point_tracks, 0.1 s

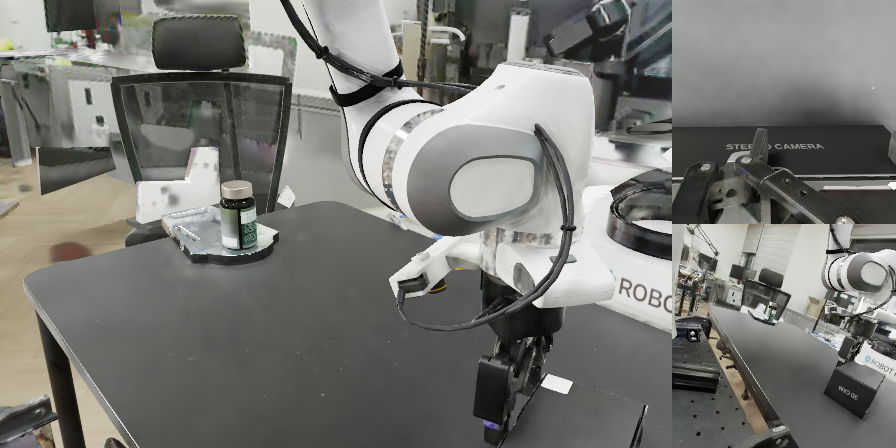R 176 196 616, 2 94 35, 56 -30 77, 88. Camera 449, 0 -94 -35
0: (522.2, 313.5, 0.574)
1: (492.0, 450.5, 0.575)
2: (528.8, 391.5, 0.658)

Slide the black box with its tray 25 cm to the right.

0: (528.5, 316.1, 0.576)
1: (498.1, 453.4, 0.574)
2: (531.3, 394.6, 0.659)
